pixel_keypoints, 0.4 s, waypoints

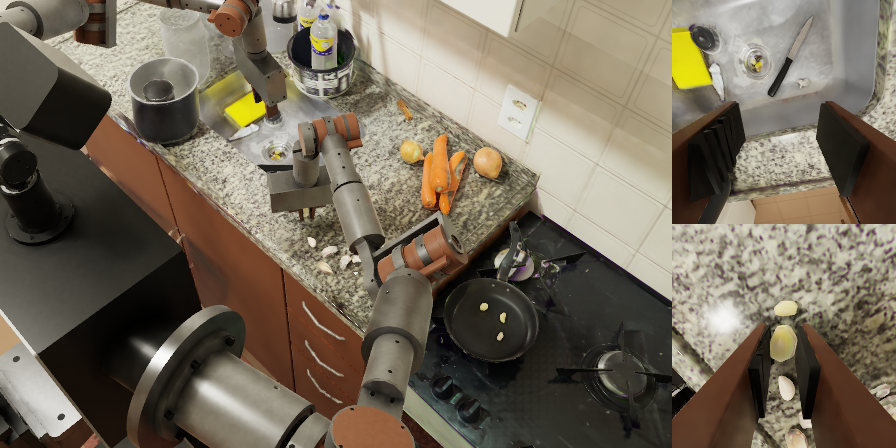R -62 -25 1412, -4 42 91, 98 -16 12, 14. L -155 -265 1505, 4 57 82, 54 68 -50, 46. Camera 1285, 0 -60 -80

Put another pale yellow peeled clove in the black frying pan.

R536444473535470483548469477 L423259500439336499422307501
